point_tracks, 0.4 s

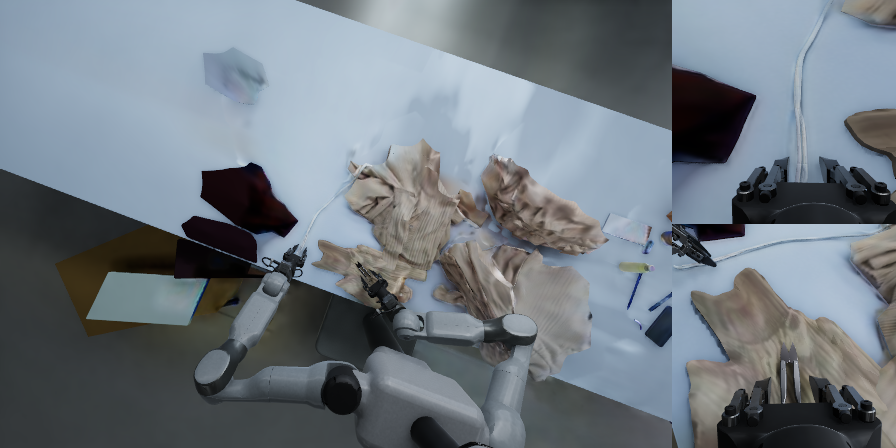R 128 214 1338, -41 -46 79, 78 -63 4, 45. L -149 101 1367, 25 -46 85, 91 40 -4, 35. Camera 1385, -1 -8 -100
0: (380.4, 291.4, 1.244)
1: (359.9, 278.6, 1.337)
2: (371.5, 269.1, 1.340)
10: (292.1, 262.5, 1.265)
11: (307.8, 249.6, 1.366)
12: (296.4, 244.5, 1.369)

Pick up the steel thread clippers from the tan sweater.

0: (380.4, 291.3, 1.244)
1: (359.9, 278.5, 1.337)
2: (371.4, 269.0, 1.340)
10: (292.6, 262.1, 1.273)
11: (308.3, 249.4, 1.374)
12: (296.7, 244.2, 1.377)
